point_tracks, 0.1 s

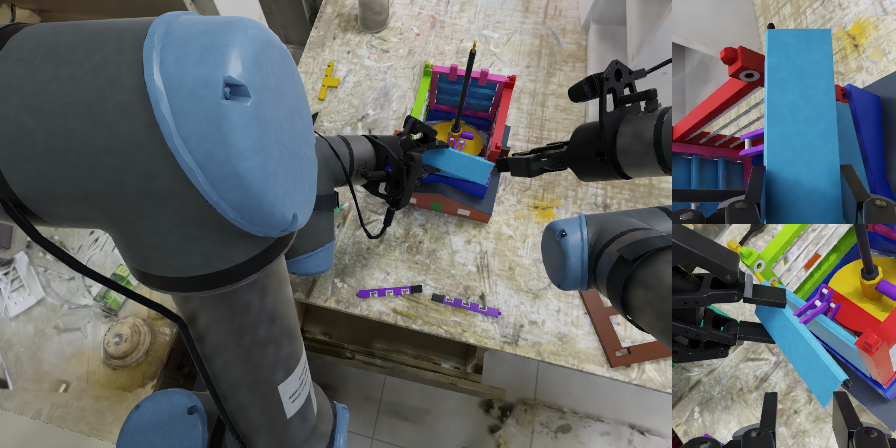R 265 -93 662, -46 -2 89, 85 -29 43, 30. L 175 -117 766, 81 -12 57, -21 85 48, 39. Camera 885, -13 -40 -91
0: (589.3, 152.4, 0.556)
1: (500.5, 166.0, 0.651)
2: (522.9, 158.4, 0.673)
10: (385.2, 159.0, 0.697)
11: (431.3, 172.1, 0.780)
12: (442.3, 140.5, 0.752)

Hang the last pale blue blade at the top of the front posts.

0: (589.4, 152.3, 0.556)
1: (500.7, 166.0, 0.651)
2: (522.9, 158.4, 0.673)
10: (385.1, 158.6, 0.700)
11: (434.5, 161.6, 0.774)
12: (438.1, 150.9, 0.765)
